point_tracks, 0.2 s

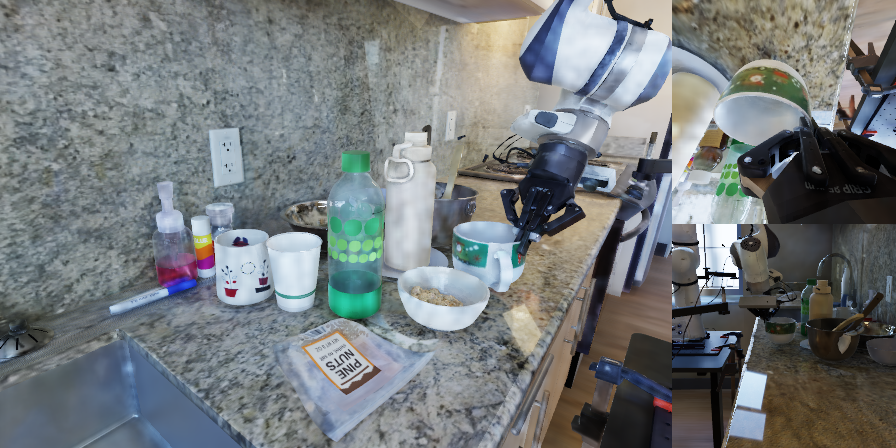R 293 36 611, -42 91 1, 62 29 -73, 6. Camera 330, 0 -95 -32
0: (552.2, 177.7, 0.610)
1: (512.6, 243.7, 0.620)
2: (528.7, 249.2, 0.601)

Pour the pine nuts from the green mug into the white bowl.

0: (548.1, 181.5, 0.628)
1: (511.6, 246.4, 0.638)
2: (523.7, 250.7, 0.624)
